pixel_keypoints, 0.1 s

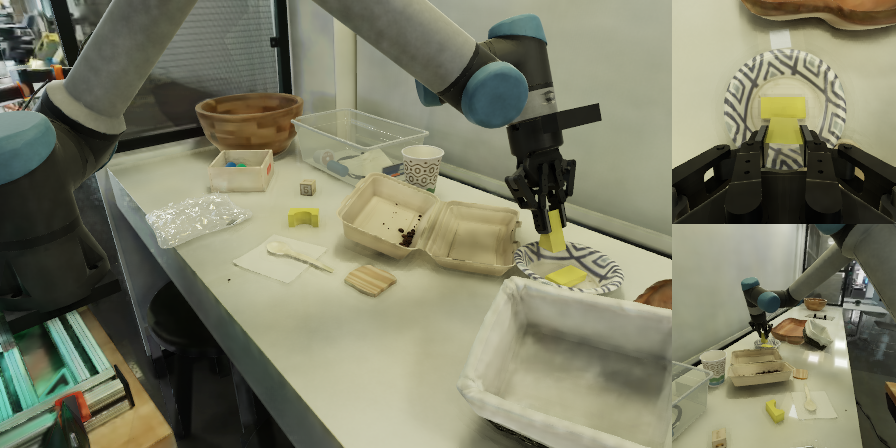R 333 -8 705, 23 97 10, -87 25 -42, 27. Camera 417, -3 -89 -45

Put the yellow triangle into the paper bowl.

R699381501720490497705498504
